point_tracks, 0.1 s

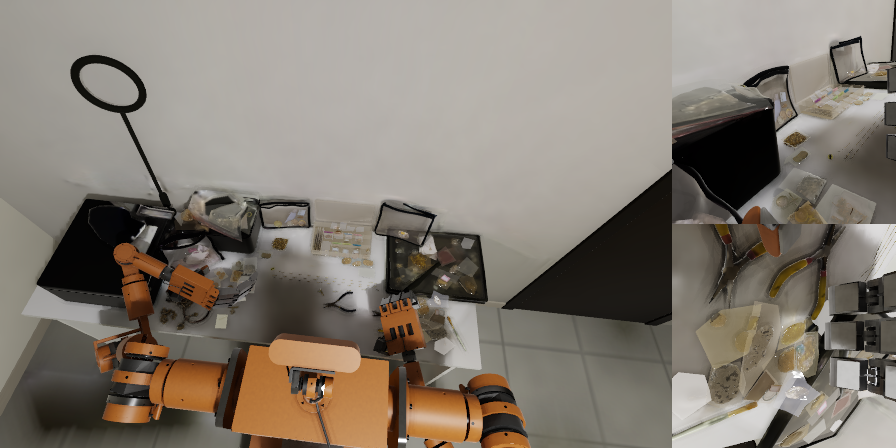R 216 368 1302, 27 46 84, -64 74 -19, 56, tips -134 -47 136, -157 -113 132, -133 -141 130, -111 -168 117. L -432 168 1305, 9 -61 78, 95 -19 -25, 121, tips -132 38 143, -217 178 107, -192 209 104, -161 233 93. Camera 1356, 2 -53 -85
0: (390.9, 317.6, 1.200)
1: (402.1, 317.3, 1.309)
2: (389.3, 334.0, 1.294)
3: (-0.134, -0.047, 0.136)
4: (-0.157, -0.113, 0.132)
5: (-0.133, -0.141, 0.130)
6: (-0.111, -0.168, 0.117)
10: (204.9, 295.7, 1.211)
11: (234.2, 267.2, 1.287)
12: (200.5, 273.2, 1.323)
13: (-0.132, 0.038, 0.143)
14: (-0.217, 0.178, 0.107)
15: (-0.192, 0.209, 0.104)
16: (-0.161, 0.233, 0.093)

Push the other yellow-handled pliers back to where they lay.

0: (392.0, 315.7, 1.209)
1: (404.0, 314.0, 1.317)
2: (391.1, 331.3, 1.305)
4: (-0.159, -0.115, 0.133)
5: (-0.136, -0.144, 0.131)
6: (-0.114, -0.171, 0.118)
10: (205.4, 295.4, 1.210)
11: (234.8, 266.9, 1.287)
12: (201.1, 272.9, 1.322)
14: (-0.216, 0.178, 0.107)
15: (-0.192, 0.209, 0.105)
16: (-0.160, 0.232, 0.094)
